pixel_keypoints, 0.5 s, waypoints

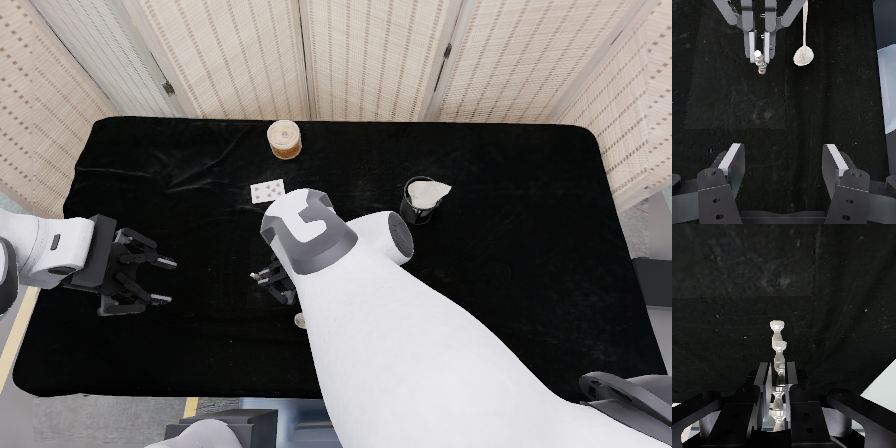R -136 106 735, -70 28 66, 1 93 -38, 10. L -294 97 629, 54 33 77, 3 91 -41, 51. Camera 849, -1 -41 -91

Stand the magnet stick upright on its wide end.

R445574573402582541402595546 L254560500325618498332553502
